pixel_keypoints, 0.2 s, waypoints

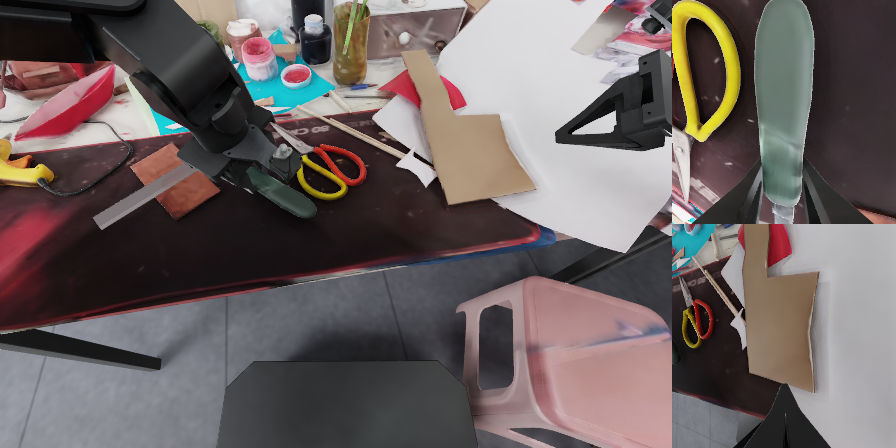R 269 -104 347, -48 8 87, 88 9 47, 0. L -112 -63 416, 15 44 89, -56 78 -29, 29. Base. Camera 364, 0 -51 -86

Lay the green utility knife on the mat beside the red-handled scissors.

R881291500725363500734369500 L378337502414447507430420497 B500500500
